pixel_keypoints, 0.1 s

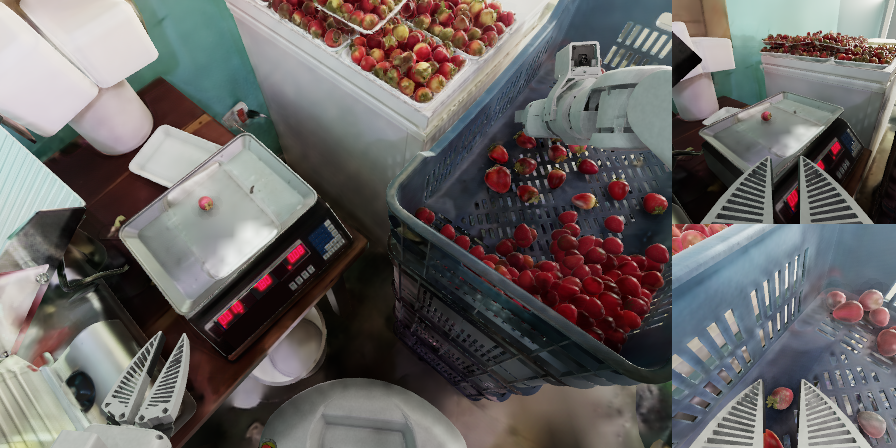R 377 -206 743, 16 -23 96, 99 2 -16, 36. L -234 171 544, 10 -66 74, 99 6 -9, 27. Camera 767, -9 -41 -91

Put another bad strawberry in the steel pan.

R718338500684342498704341502 L293816500353682500319678501
